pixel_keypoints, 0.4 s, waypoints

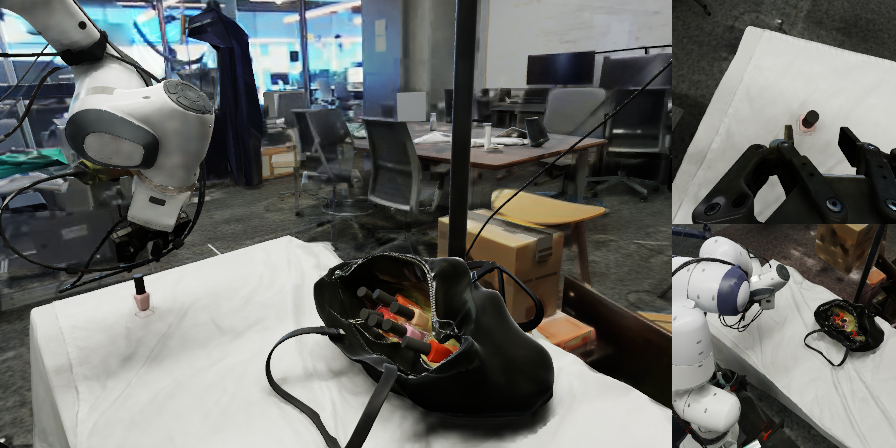R -341 63 822, -43 68 59, 61 -26 75, 50. Camera 421, -4 -95 -31

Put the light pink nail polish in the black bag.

R319494512288572515326553512
